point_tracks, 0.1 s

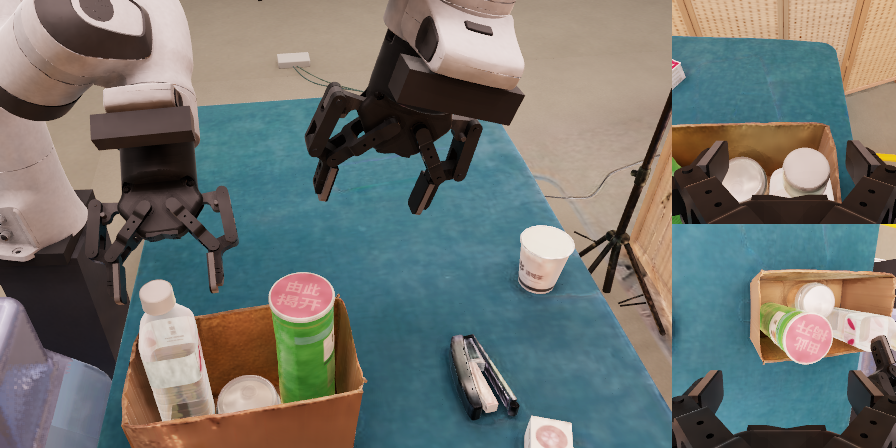R 32 -24 563, -29 77 56, -94 -13 -32, 85. L -165 65 598, 14 96 -26, -99 11 -11, 82. Camera 660, -1 -77 -63
0: (418.8, 79.5, 0.495)
1: (421.6, 205.3, 0.580)
2: (316.4, 189.3, 0.546)
10: (159.5, 175.3, 0.629)
11: (113.9, 296.9, 0.592)
12: (220.1, 283.7, 0.603)

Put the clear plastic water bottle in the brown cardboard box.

0: (418.6, 79.7, 0.495)
1: (421.4, 205.5, 0.580)
2: (316.2, 189.5, 0.546)
10: (143.9, 109.2, 0.605)
11: (93.2, 231.5, 0.567)
12: (207.8, 219.1, 0.580)
